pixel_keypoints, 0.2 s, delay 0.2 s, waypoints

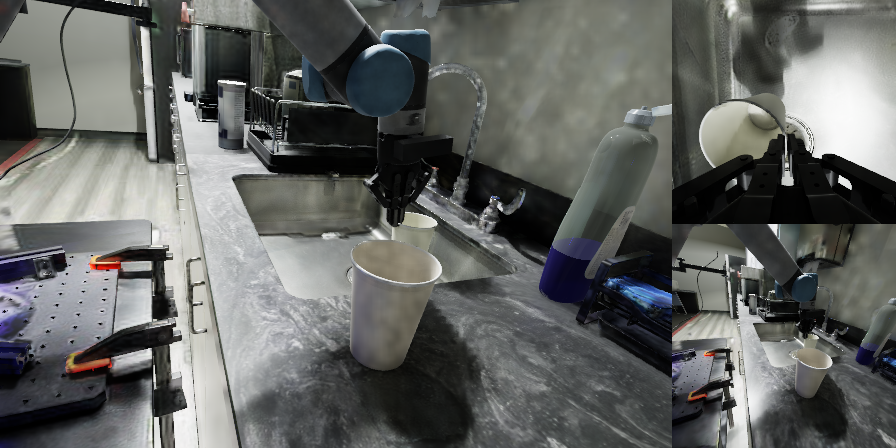R 109 -15 710, 1 89 45, -91 19 -36, 4. Camera 274, 12 -91 -39

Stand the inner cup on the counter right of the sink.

R564386495565482494555484497
